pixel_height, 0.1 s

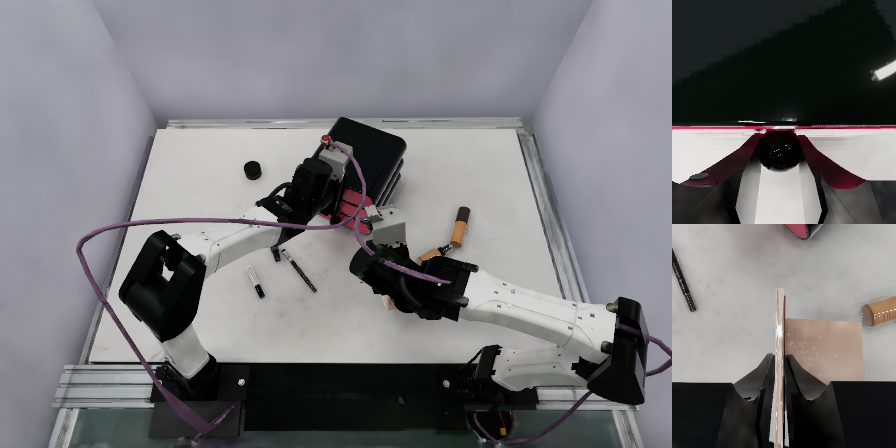R 76 764 356, -19 64 75, 96 -3 26, 5. L -16 801 562, 39 52 76, 89 1 -45, 28. Camera 959, -1 86 51, 100 2 0

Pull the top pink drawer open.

R380267195500500500495 L325208157500500500472
